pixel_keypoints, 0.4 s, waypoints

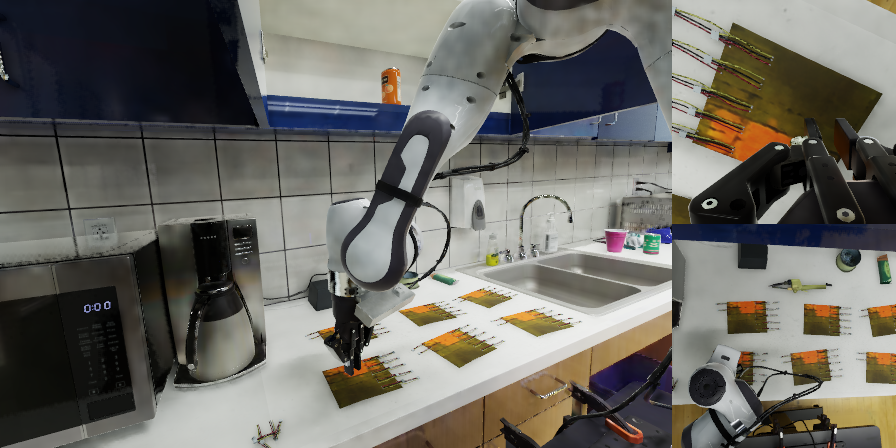R 35 295 566, 3 99 15, -70 13 -70, 18. Camera 424, -5 -99 -13

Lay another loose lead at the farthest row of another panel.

R464658406476744387460748422
